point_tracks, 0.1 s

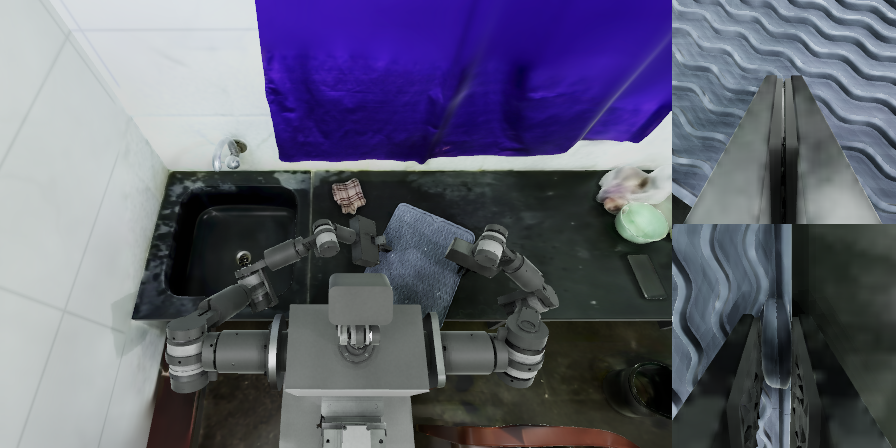R 433 159 1253, 1 45 89, 89 40 -21, 9. L 181 89 1287, 74 26 62, 6 89 -45, 0. Camera 1208, -1 -46 -89
0: (473.8, 257.6, 1.146)
1: (458.3, 268.7, 1.256)
2: (466.4, 272.3, 1.250)
10: (363.7, 241.3, 1.212)
11: (387.6, 251.9, 1.282)
12: (386.9, 246.6, 1.291)

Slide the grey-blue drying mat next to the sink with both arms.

0: (471.8, 255.6, 1.147)
1: (457.6, 267.6, 1.256)
2: (463.3, 269.8, 1.252)
10: (361.5, 243.3, 1.207)
11: (384.9, 254.3, 1.279)
12: (384.3, 249.0, 1.288)
